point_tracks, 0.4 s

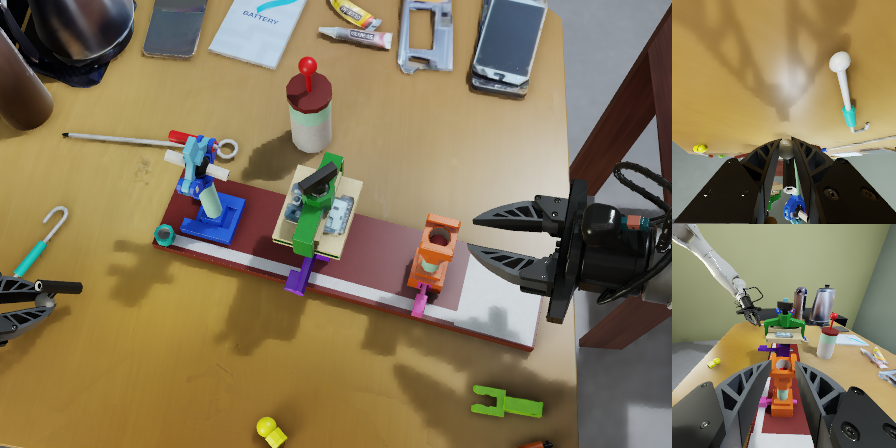R 150 15 734, -93 -15 33, 28 -88 38, 28. L -338 91 828, 68 -3 73, -42 -83 36, 22. Camera 834, 0 -41 -91
0: (606.3, 258.2, 0.694)
1: (477.5, 259.8, 0.724)
2: (487.1, 217.7, 0.743)
10: (-70.4, 315.1, 0.740)
11: (38.5, 287.2, 0.836)
12: (48.4, 318.5, 0.821)

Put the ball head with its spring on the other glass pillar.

0: (606.3, 258.3, 0.693)
1: (477.5, 259.9, 0.724)
2: (487.1, 217.8, 0.743)
10: (-79.9, 342.1, 0.744)
11: (34.5, 318.7, 0.832)
12: (38.9, 334.0, 0.824)
